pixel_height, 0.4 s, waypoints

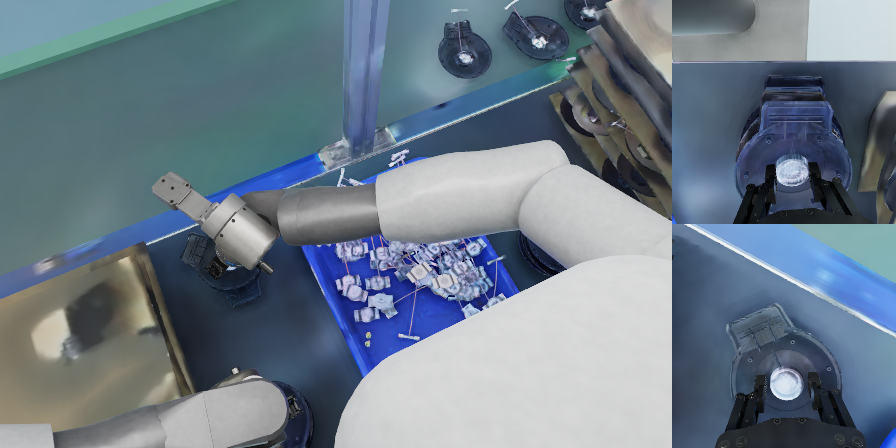R -176 860 276, -25 95 18, 59 0 80, 41. L -88 840 24, 1 100 0, -89 1 -46, 31. Camera 895, 0 93 36, 100 0 0

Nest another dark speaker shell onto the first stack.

R229258030500500500499 L274422054500500500484
